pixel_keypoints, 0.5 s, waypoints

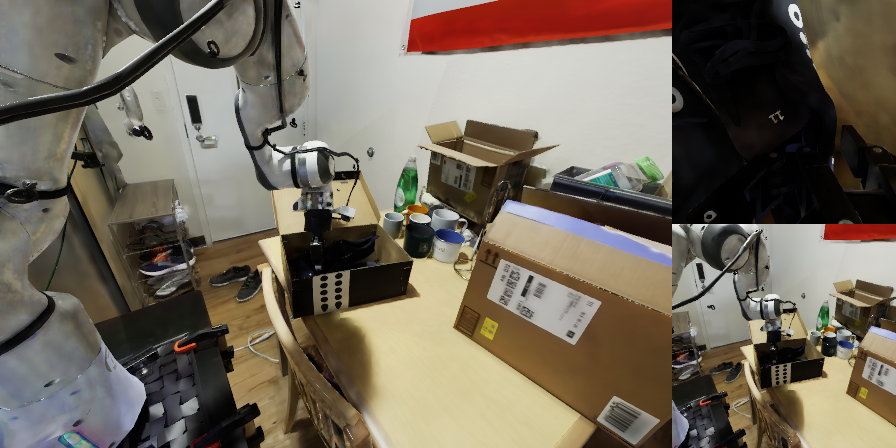R -44 133 707, 3 100 -2, -7 -2 -100, 22. Camera 539, 3 -88 -48

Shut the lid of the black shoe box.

R483481489485547498482550486
